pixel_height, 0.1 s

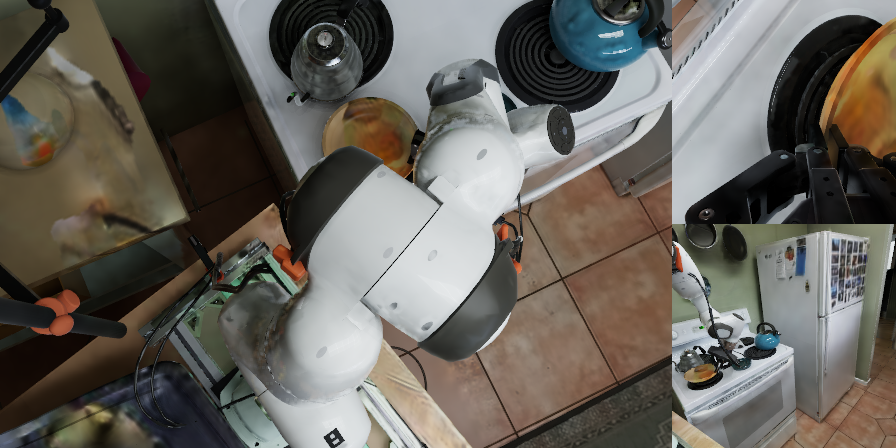R 147 1169 345, -48 87 13, -80 -49 34, 9. Camera 1229, 0 98 19, 100 0 0

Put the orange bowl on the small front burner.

R418159047498499496492
